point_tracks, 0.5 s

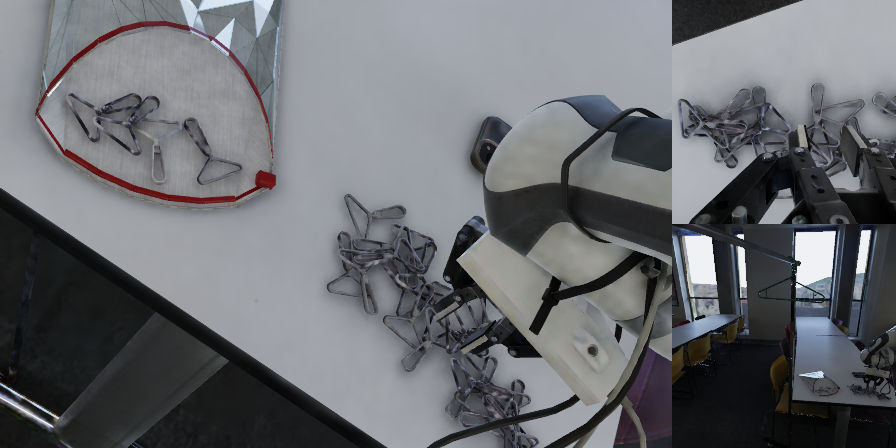R 105 86 850, -48 45 75, -66 -75 3, 31. Camera 696, 47 -44 -76
0: (552.3, 265.1, 0.760)
1: (480.9, 347.9, 0.849)
2: (440.6, 302.4, 0.850)

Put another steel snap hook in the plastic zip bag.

0: (510.8, 302.2, 0.758)
1: (444.1, 378.2, 0.849)
2: (404.8, 332.7, 0.850)
